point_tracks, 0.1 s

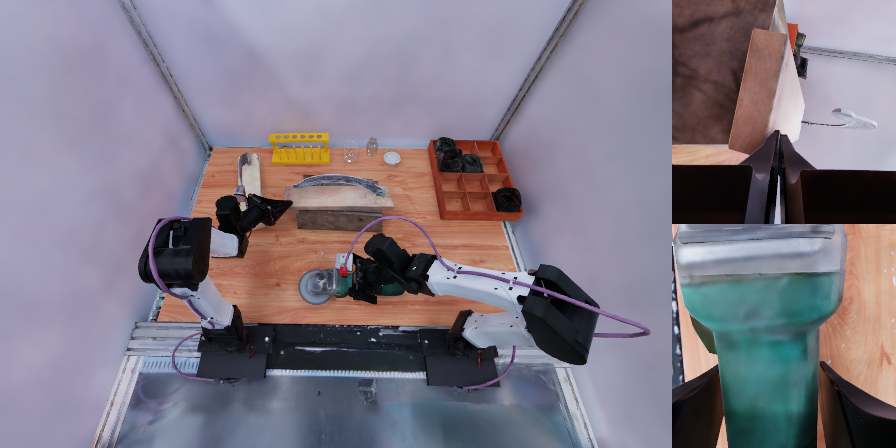R 57 178 810, -69 32 65, 7 -87 49, 63. L -155 -67 892, 59 -58 56, 11 -64 -76, 0. Camera 857, -2 -51 -86
0: (389.8, 278.0, 0.732)
1: (355.3, 300.4, 0.789)
2: (356.2, 272.3, 0.830)
10: (258.6, 224.6, 0.824)
11: (286.8, 200.5, 0.884)
12: (287.0, 204.9, 0.899)

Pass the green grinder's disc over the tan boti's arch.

0: (383.7, 267.6, 0.700)
1: (342.7, 281.3, 0.752)
2: (342.8, 266.2, 0.769)
10: (259.9, 229.2, 0.836)
11: (287.9, 207.6, 0.905)
12: (287.8, 212.3, 0.919)
